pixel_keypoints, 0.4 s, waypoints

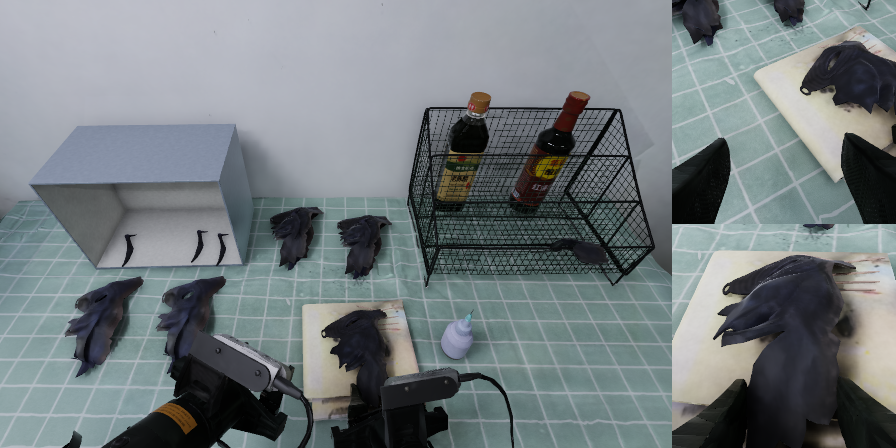R 53 234 502, -19 -18 97, 98 -8 18, 47. L -94 180 458, 38 -9 92, 89 32 -33, 63. Camera 561, 1 -69 -72

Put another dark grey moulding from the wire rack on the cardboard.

R571851500515756500558745499 L358794500455733499400687502
